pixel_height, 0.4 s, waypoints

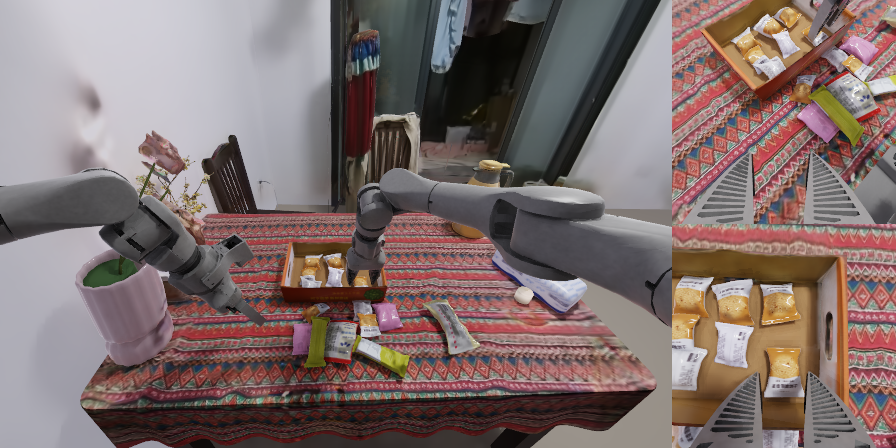R 81 628 594, -1 97 25, 100 -1 6, 60. L -204 547 416, 23 94 27, 76 0 -65, 70. Base. Camera 677, 0 57 82, 100 0 0

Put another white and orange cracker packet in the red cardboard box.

R349271115500483500527 L251311130500500500501 B500500500
